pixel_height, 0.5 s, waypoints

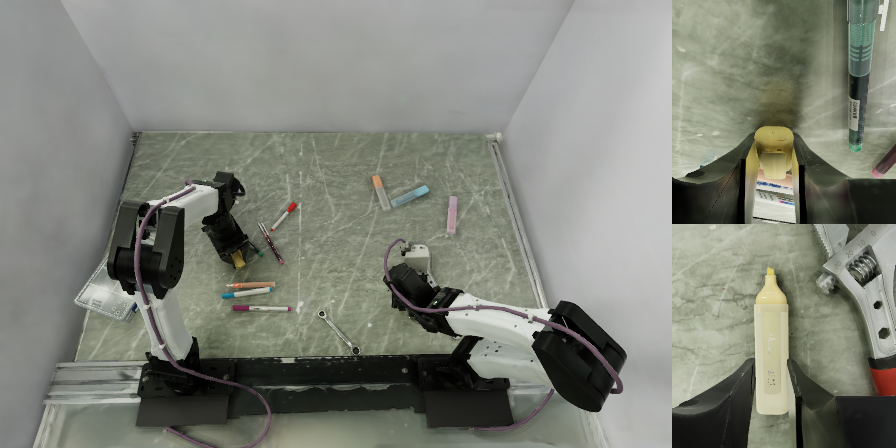R 197 946 386, -3 71 70, 100 -1 5, 23. L -222 951 467, -1 100 0, 83 0 56, 23. Camera 968, 3 85 52, 100 -3 0

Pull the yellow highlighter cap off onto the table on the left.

R406286060498500499513 L235253053500500500519
